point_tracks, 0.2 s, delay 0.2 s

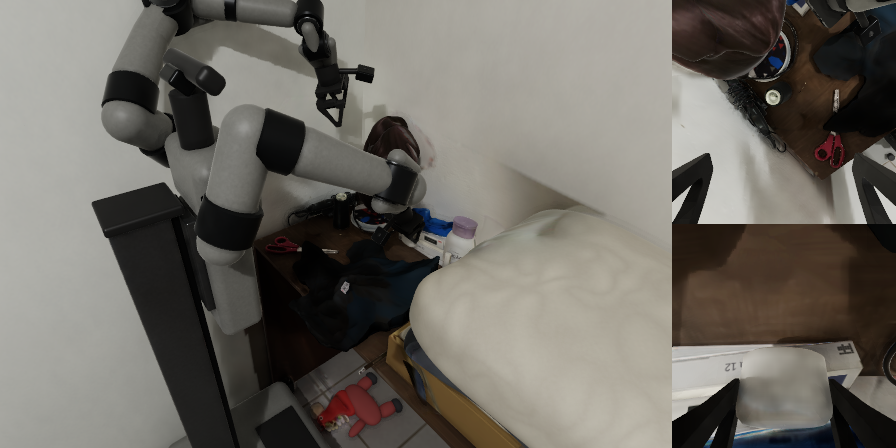R 219 33 1199, 33 61 72, -59 -46 66, 53. L 9 -287 1038, 26 70 67, -12 71 -70, 89. Camera 763, 0 -83 -56
0: (400.8, 209.6, 1.112)
1: (418.0, 241.1, 1.175)
2: (400.6, 229.3, 1.223)
10: (326.8, 69.2, 0.957)
11: (337.2, 124.7, 1.000)
12: (341.8, 102.9, 1.076)

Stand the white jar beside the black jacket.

0: (400.6, 209.8, 1.108)
1: (417.2, 241.7, 1.170)
2: (401.8, 230.7, 1.216)
